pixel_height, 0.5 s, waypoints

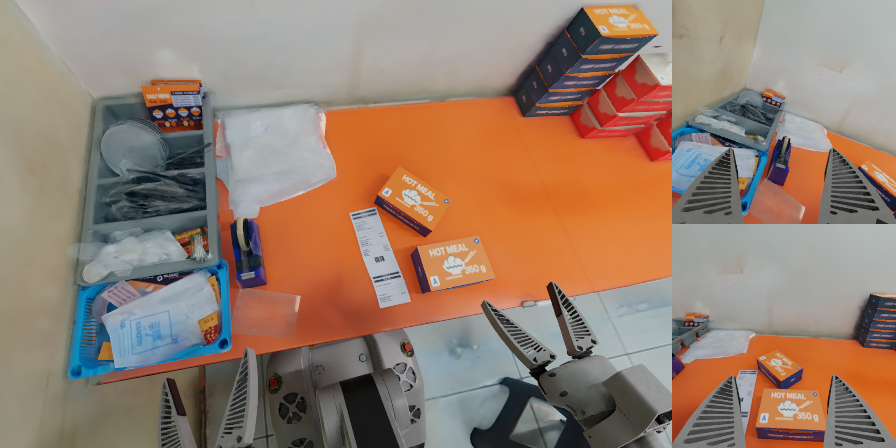R 363 511 87, -22 35 91, 97 -2 25, 119. L -140 503 -25, -21 33 92, 90 -31 32, 119. Base. Camera 774, 8 92 38, 100 -9 0

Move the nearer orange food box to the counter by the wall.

R520298263 L209371272500500500499 B521487504
